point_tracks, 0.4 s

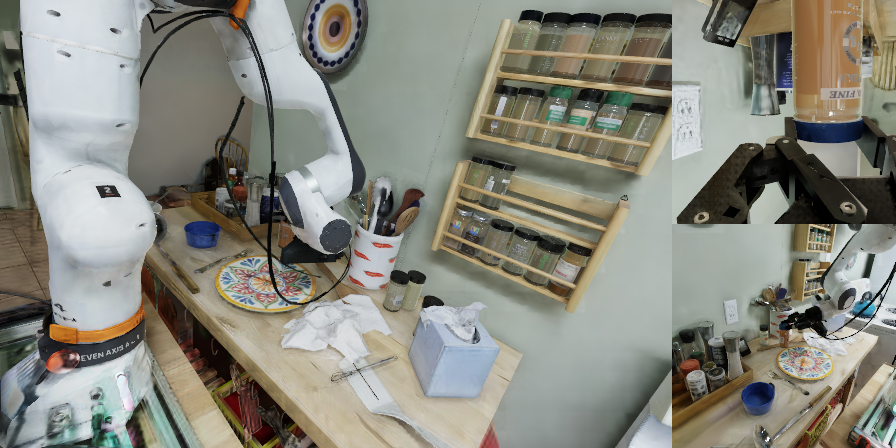R -131 -30 927, -39 -15 91, -92 -1 -39, 50. Camera 521, 18 -91 -37
0: (302.1, 219.5, 0.818)
1: (301.4, 213.7, 0.941)
2: (277.4, 213.2, 0.914)

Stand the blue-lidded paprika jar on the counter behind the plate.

0: (302.4, 225.2, 0.893)
1: (295.9, 219.1, 1.008)
2: (286.4, 218.8, 0.996)
